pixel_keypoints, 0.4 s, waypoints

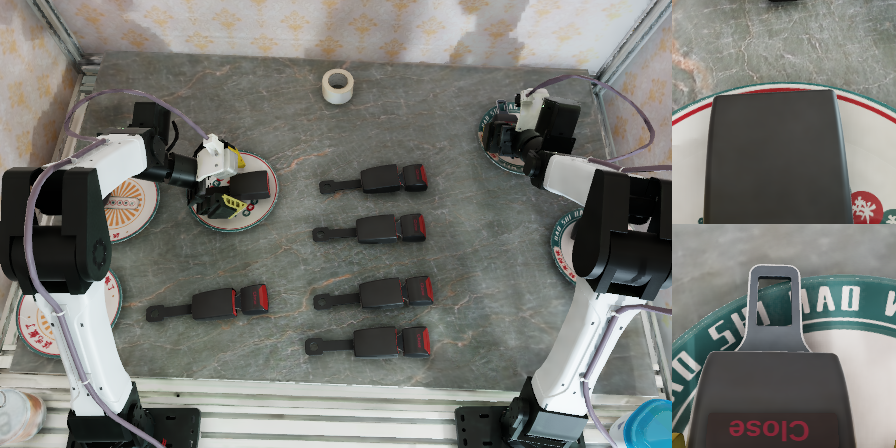R 358 -192 978, -3 -45 89, 100 0 4, 70. L -183 -77 899, 81 15 57, 9 92 -37, 82. Camera 839, 2 -40 -92

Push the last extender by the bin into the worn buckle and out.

R692388502650359501690359500 L343426510406484509404409512
